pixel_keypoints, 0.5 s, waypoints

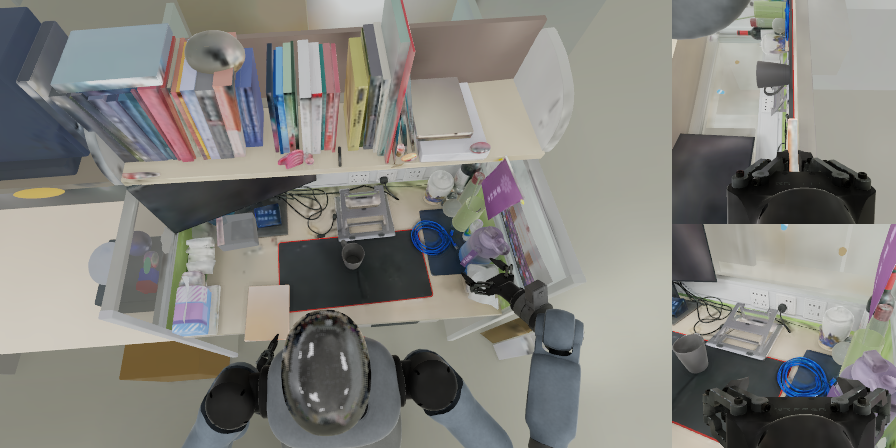R 429 128 1071, -34 -42 84, 90 -40 17, 103. L -211 405 1246, 40 -83 39, 1 43 90, 12. Camera 1305, -2 -43 -90

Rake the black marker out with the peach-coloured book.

L426718499442669505440666492
